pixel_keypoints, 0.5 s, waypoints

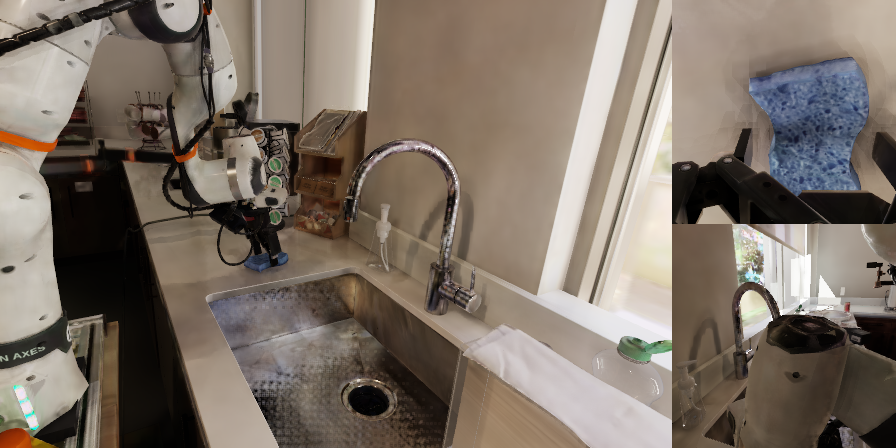R -191 99 1081, 12 89 43, -62 -27 73, 88. Camera 454, 5 -95 -31

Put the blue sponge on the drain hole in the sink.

R422497500437561514425548486
